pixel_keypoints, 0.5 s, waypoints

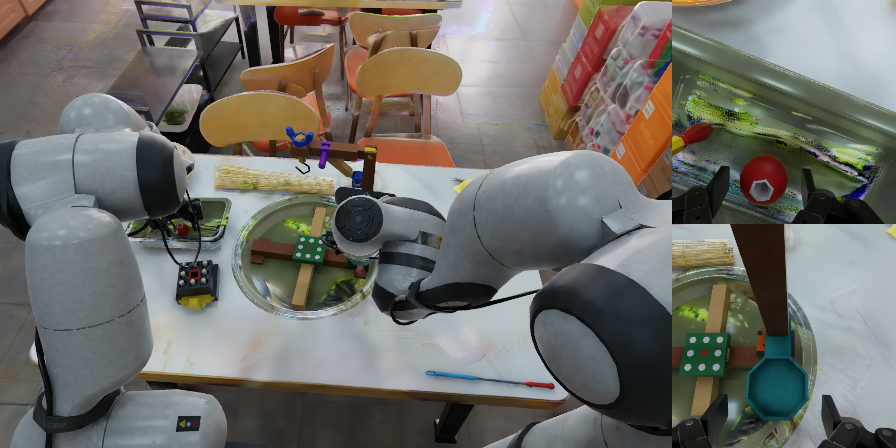R 56 54 976, 7 17 98, 99 15 -9, 80. L -415 17 1183, -1 60 80, 96 -22 18, 65. Camera 952, 0 -63 -78

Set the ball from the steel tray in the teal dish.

R524526500502531500549541499 L333467502364503503329515502
